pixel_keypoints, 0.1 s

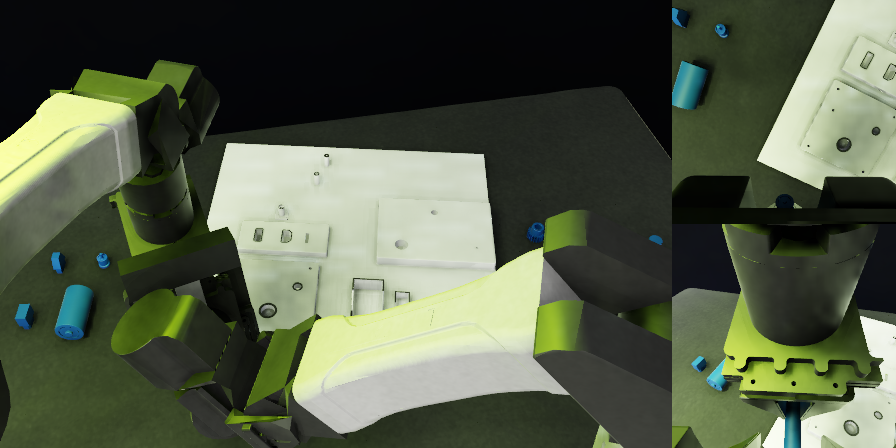R -143 100 711, -36 -40 84, 92 -30 25, 53. L -153 74 724, -7 49 87, 93 -29 23, 12. Camera 717, 0 -66 -75

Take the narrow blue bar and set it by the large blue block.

R389761485329668487395634486 L337527500362603498343611502
